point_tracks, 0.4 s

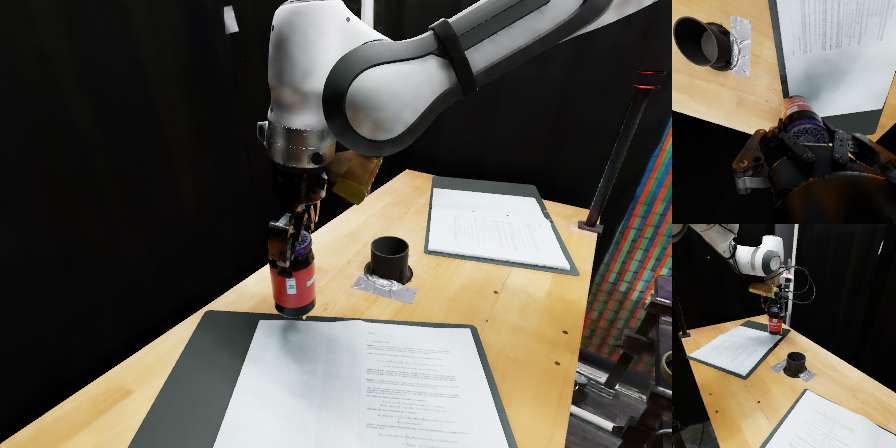R -65 55 555, -12 85 51, -27 46 -84, 71. Camera 474, -1 -87 -50
0: (299.1, 190.2, 0.494)
1: (304.3, 244.5, 0.594)
2: (282.6, 276.8, 0.517)

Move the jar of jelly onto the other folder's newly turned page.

0: (267.0, 214.9, 0.469)
1: (269.8, 274.5, 0.551)
2: (260.9, 296.4, 0.508)
